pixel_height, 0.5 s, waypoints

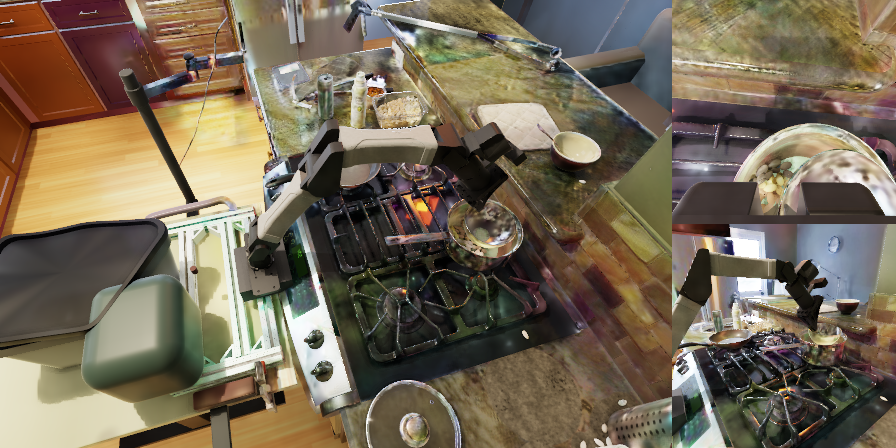R 349 699 549, 66 75 9, 31 -16 -94, 3. Camera 865, 0 81 58, 100 0 0

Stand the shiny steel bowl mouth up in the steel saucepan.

R476213144503501498497
